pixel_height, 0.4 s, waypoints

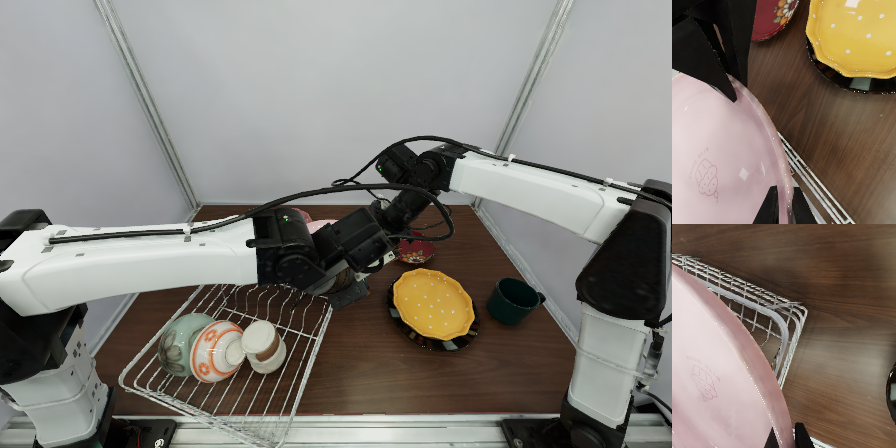R 75 394 397, -50 87 0, 87 50 -3, 7. L 28 388 312, 28 76 58, 42 45 -79, 8. Camera 582, 0 63 77, 100 0 0

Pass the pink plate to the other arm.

R369247188500499501493 L349274202500500500524
